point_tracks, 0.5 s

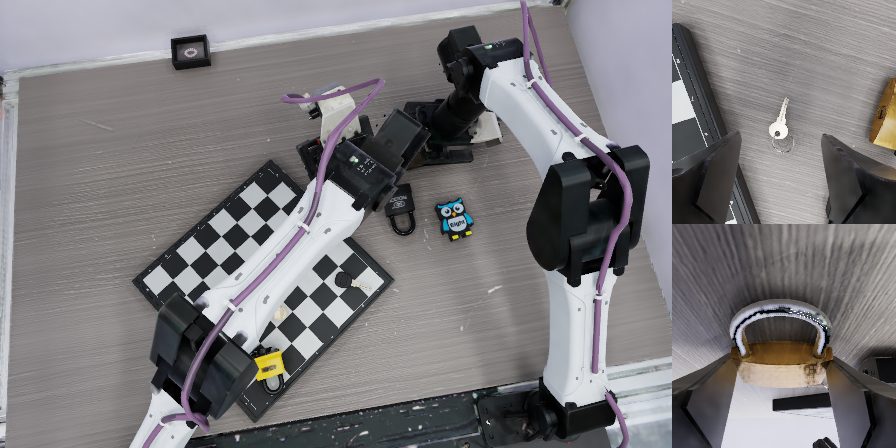R 130 -136 803, -25 32 91, 17 95 -28, 66. L 5 -90 726, -29 -39 88, 89 -44 10, 58. Camera 755, 0 -27 -96
0: (437.7, 113.3, 0.694)
1: (402.1, 128.2, 0.815)
2: (412.2, 170.8, 0.791)
10: (363.9, 193.3, 0.620)
11: (360.1, 159.3, 0.729)
12: (317.6, 179.6, 0.722)

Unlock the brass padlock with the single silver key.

0: (437.7, 113.3, 0.694)
1: (404.4, 138.1, 0.810)
2: (409.7, 160.5, 0.797)
10: (364.5, 195.2, 0.633)
11: (355.9, 163.1, 0.743)
12: (315.2, 183.8, 0.731)
